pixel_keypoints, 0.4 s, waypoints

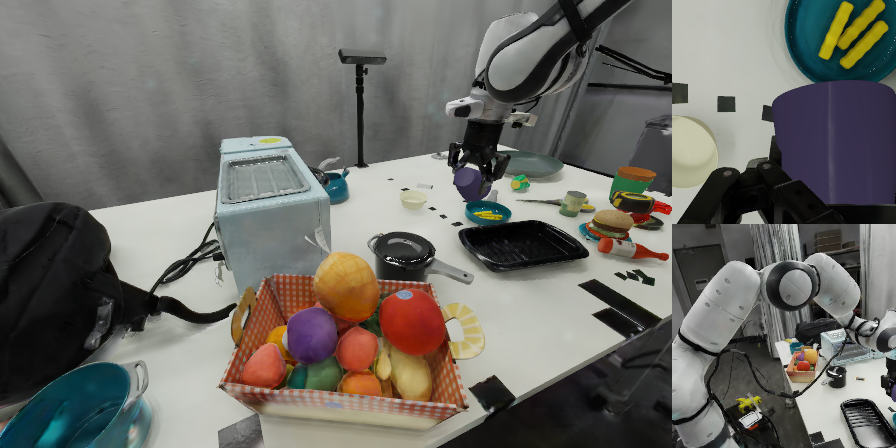R 337 -95 693, 3 84 54, 54 44 -72, 68. Camera 403, -3 -85 -53

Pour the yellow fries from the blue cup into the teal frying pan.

R619393482612446487629456530
